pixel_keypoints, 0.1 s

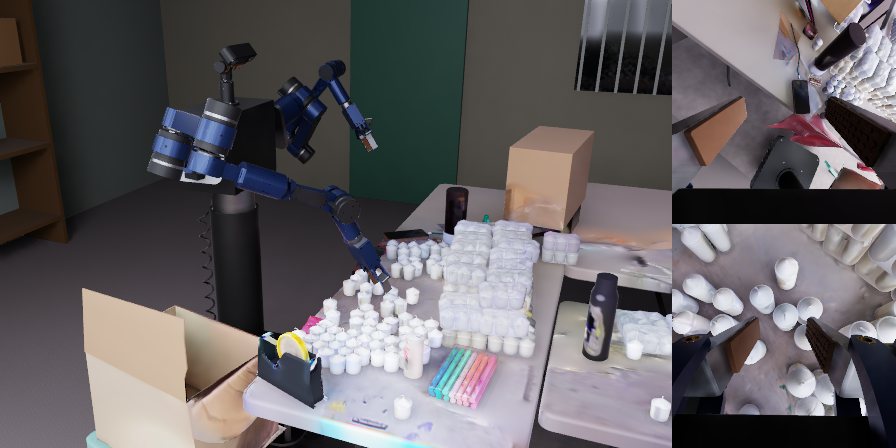R 126 166 1766, 42 70 57, 51 34 -79, 48. L 137 -278 2366, 52 85 11, 16 3 -99, 75. Camera 847, 0 -94 -34

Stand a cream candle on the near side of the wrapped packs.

R526554483539588485555604480
